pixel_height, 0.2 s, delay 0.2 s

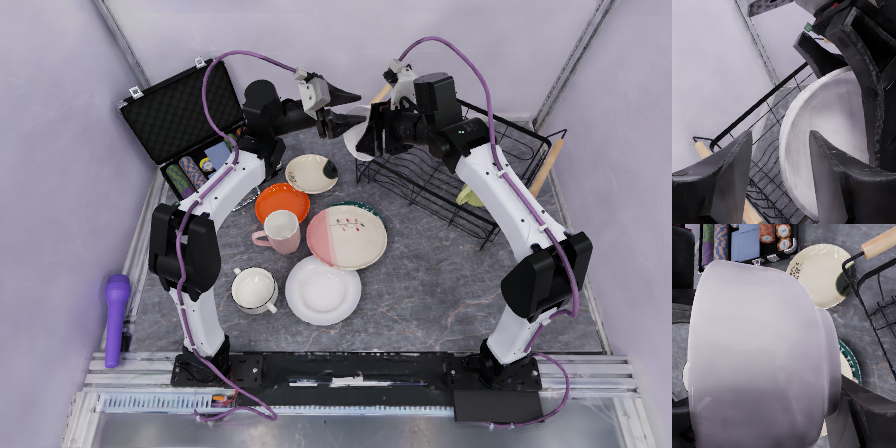R 49 660 565, -66 50 56, 75 39 54, 50. L 26 605 607, 97 -11 20, 22 34 -92, 39. Camera 969, -3 87 49, 100 3 0

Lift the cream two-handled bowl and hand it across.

R377139298501505494457 L335120346508502508501
